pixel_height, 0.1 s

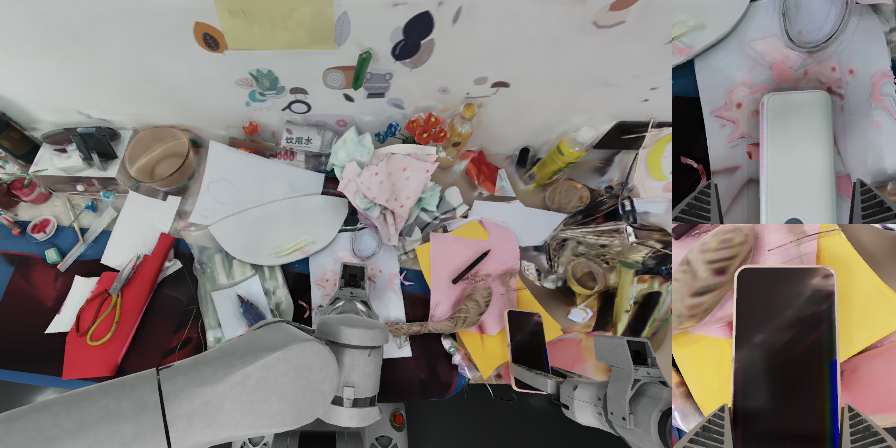R 383 663 -22, -8 97 23, 99 10 -8, 72. L 25 650 82, 3 97 25, 99 0 -12, 88. Camera 743, 1 92 39, 100 -1 0

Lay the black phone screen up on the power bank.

R535371079500500500488 L345313093500500500502
